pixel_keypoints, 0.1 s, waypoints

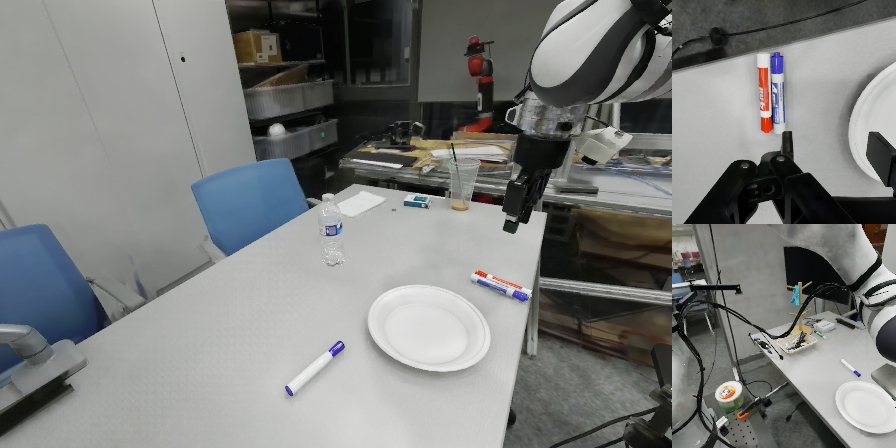R 342 -2 576, -1 89 46, -74 30 -60, 58. Camera 469, -7 -89 -44

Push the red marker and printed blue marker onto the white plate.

R692441598681513590666533591
